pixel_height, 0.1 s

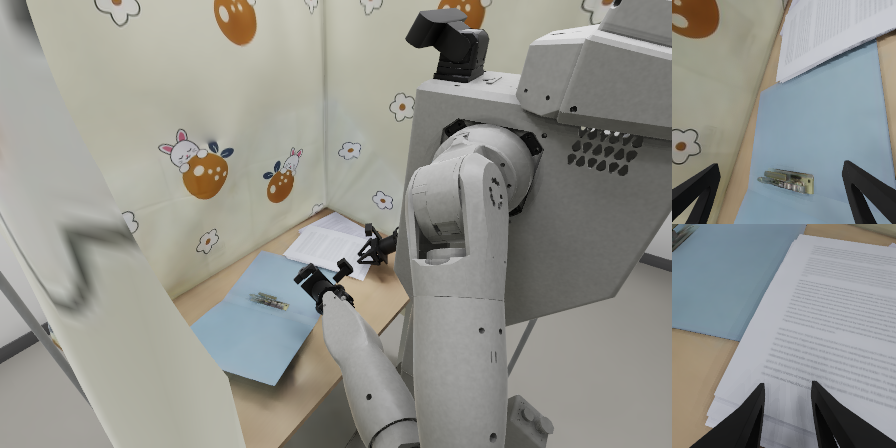R 88 784 935, -82 56 10, 12 0 99, 34. L -69 701 731, -35 41 84, 61 78 -13, 89. Camera 830, 0 56 83, 100 0 0

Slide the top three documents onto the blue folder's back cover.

R355251054500511501514 L318279129495510507500
